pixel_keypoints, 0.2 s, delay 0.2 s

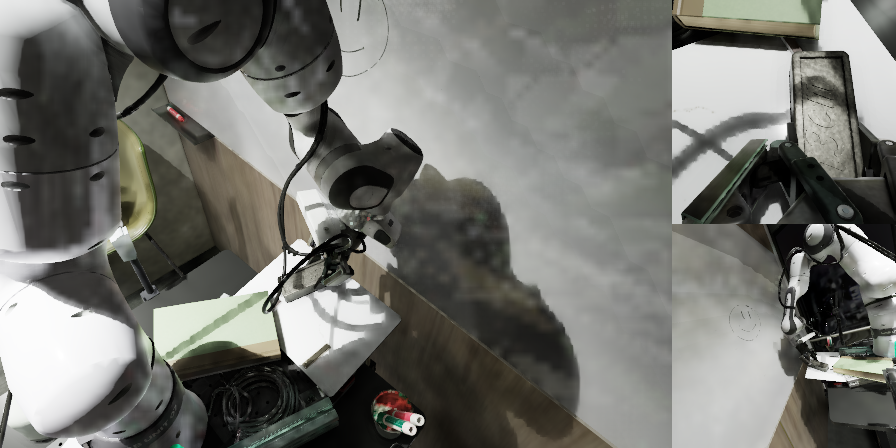R -43 106 859, -47 70 54, -36 -71 60, 50. Camera 757, 0 -72 -70

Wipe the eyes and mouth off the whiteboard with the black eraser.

R505474444481546470476529442
